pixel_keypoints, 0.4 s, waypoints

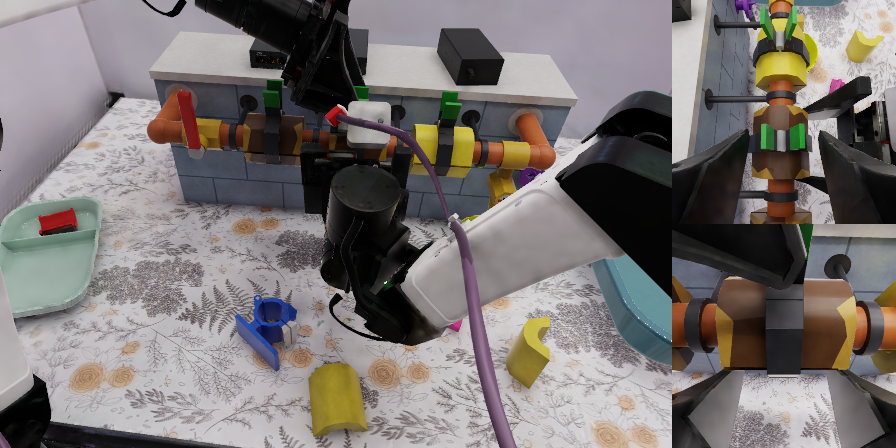R 26 -68 591, 7 -73 68, 100 5 -4, 70. L 26 -149 524, 89 37 28, -6 69 -72, 59. Camera 519, 4 -72 -69

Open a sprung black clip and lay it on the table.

R516523499501418497539421500 L426236504522323533523298477
